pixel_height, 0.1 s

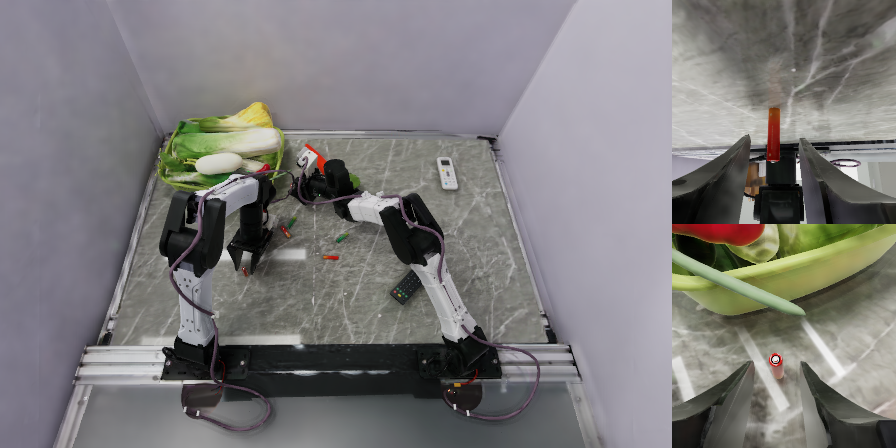R -106 912 695, -84 25 48, 50 0 87, 39. L -220 918 428, -10 93 -35, 96 1 -26, 41. Camera 953, 2 85 52, 100 -2 0

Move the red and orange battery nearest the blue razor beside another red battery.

R296182066500500500501 L245261061501500500499
